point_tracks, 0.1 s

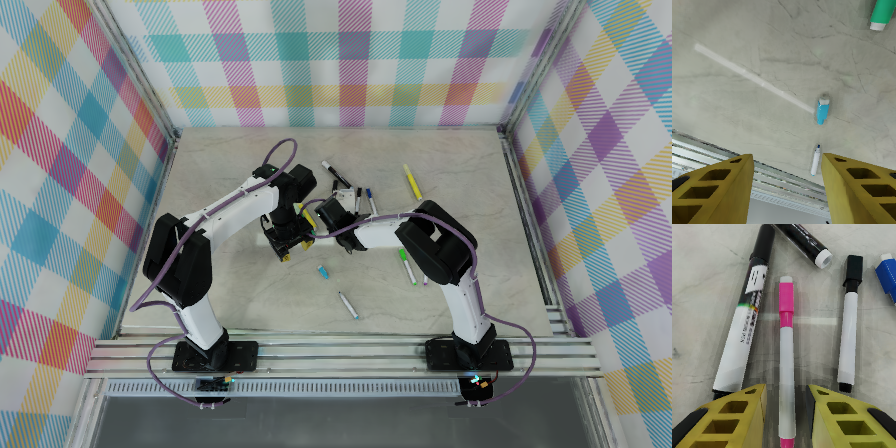R 23 -16 1089, -2 -25 97, 100 -6 1, 24. L -100 69 923, 12 64 76, 83 -48 27, 42. Camera 952, -1 -50 -87
0: (345.7, 229.3, 0.973)
1: (336.3, 219.1, 1.089)
2: (351.2, 218.3, 1.090)
10: (285.2, 220.7, 0.831)
11: (306.4, 245.3, 0.931)
12: (285.1, 257.8, 0.914)

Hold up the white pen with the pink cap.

0: (346.2, 229.8, 0.974)
1: (337.3, 219.6, 1.090)
2: (352.0, 218.7, 1.090)
10: (285.2, 220.7, 0.831)
11: (306.7, 245.2, 0.931)
12: (284.8, 258.0, 0.914)
